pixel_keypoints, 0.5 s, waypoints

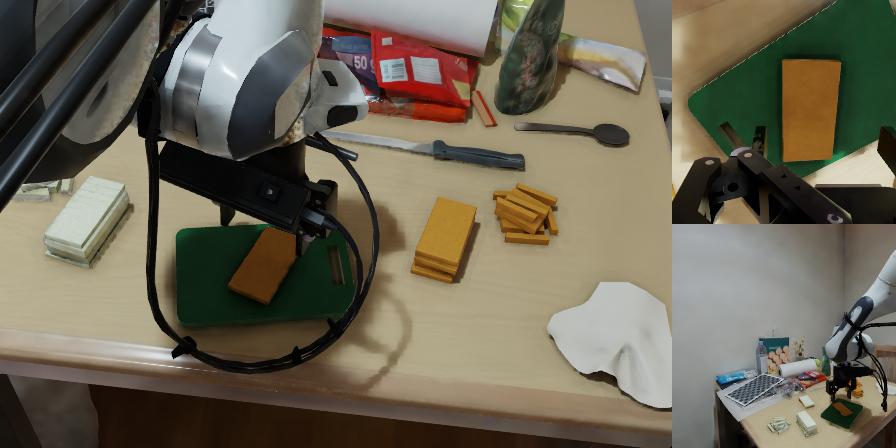R -75 10 890, -8 64 77, -91 -36 20, 82. Camera 743, 8 -65 -75

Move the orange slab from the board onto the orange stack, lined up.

R431395493476544491384490493
